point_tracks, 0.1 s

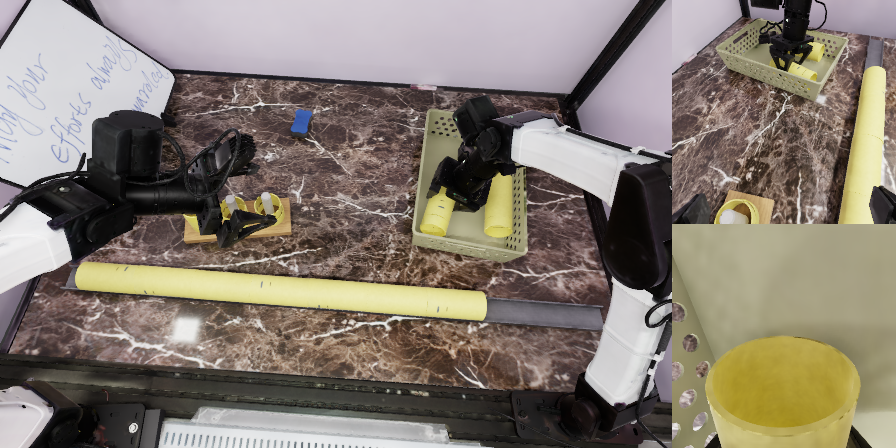R 223 -51 812, -23 36 90, 90 44 6, 56. L -116 -45 587, 82 -4 57, 33 84 -43, 91. Camera 724, 2 -46 -89
0: (474.8, 171.9, 0.704)
1: (426.8, 191.7, 0.810)
2: (459.0, 207.8, 0.814)
10: (175.1, 193.2, 0.519)
11: (268.8, 224.8, 0.563)
12: (250.4, 165.4, 0.611)

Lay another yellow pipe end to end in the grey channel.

0: (474.7, 172.0, 0.704)
1: (435.3, 196.0, 0.811)
2: (450.4, 203.6, 0.813)
10: (175.1, 193.1, 0.519)
11: (268.8, 225.0, 0.563)
12: (250.4, 165.2, 0.611)
